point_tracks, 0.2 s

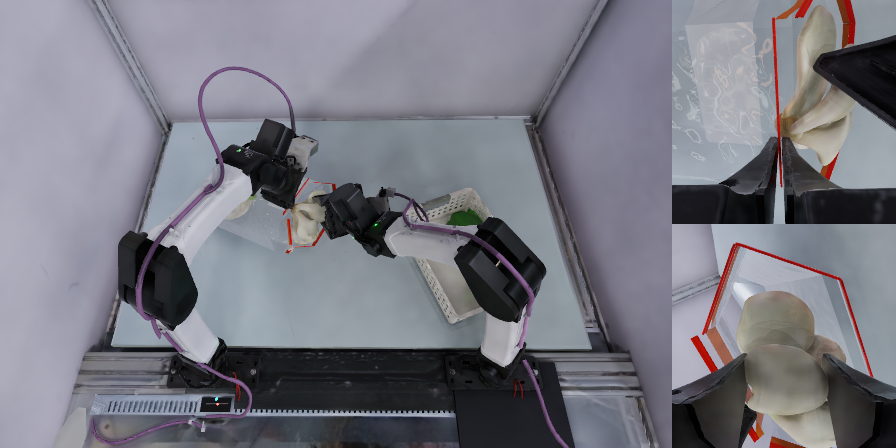R -34 -38 991, -33 -33 88, 22 88 42, 53. L -104 -50 947, 28 8 96, 86 42 -29, 2. Camera 958, -3 -50 -86
0: (338.5, 224.9, 0.885)
1: (318.0, 194.4, 0.975)
2: (325.3, 221.7, 1.006)
10: (267.6, 194.4, 0.832)
11: (294.6, 204.0, 0.944)
12: (286.5, 200.1, 0.950)

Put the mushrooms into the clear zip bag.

0: (338.1, 224.0, 0.886)
1: (319.4, 195.9, 0.980)
2: (324.8, 217.3, 1.004)
10: (266.2, 194.6, 0.833)
11: (292.0, 203.7, 0.946)
12: (284.7, 200.2, 0.951)
